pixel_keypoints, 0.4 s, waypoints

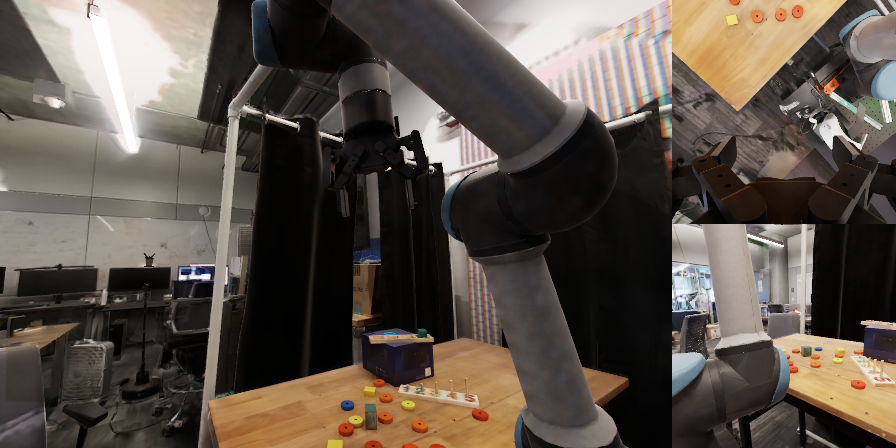R 58 -22 383, 9 99 -12, 97 -12 -23, 85. Camera 392, -2 -99 14

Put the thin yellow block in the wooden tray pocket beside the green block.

R474541669448649655508646686
